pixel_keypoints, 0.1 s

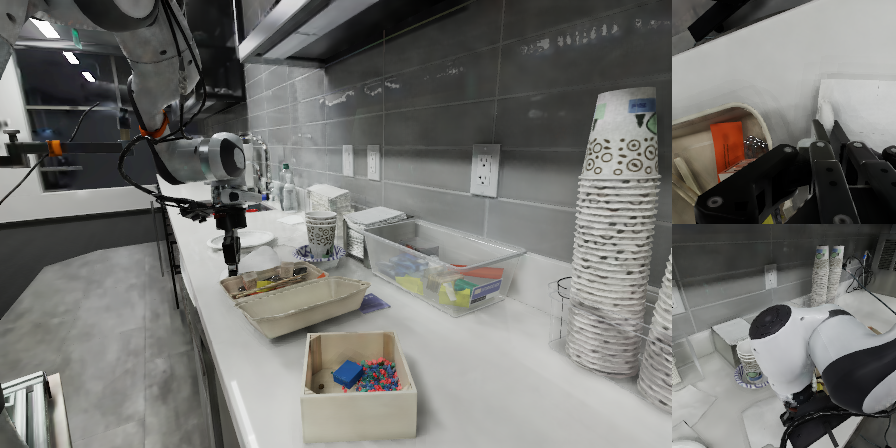R -253 127 854, 7 100 -6, -14 7 99, 8. Camera 341, -3 -97 -24

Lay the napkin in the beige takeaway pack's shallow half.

R394471486399544497399543487
